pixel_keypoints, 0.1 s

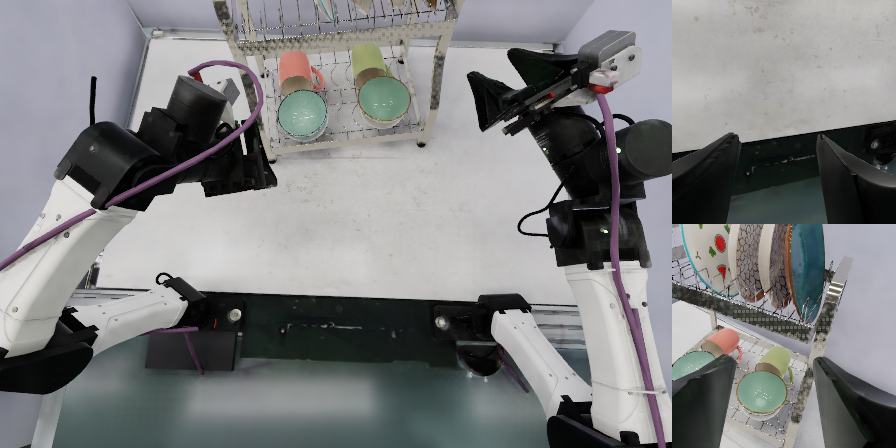R 213 -207 478, -49 -87 7, 87 -49 5, 59. L -133 -73 604, 32 -18 93, 93 -11 -34, 60. Camera 827, 0 -30 -95

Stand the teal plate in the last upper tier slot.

R699392546623311563670270575 L374444500442429498399440501
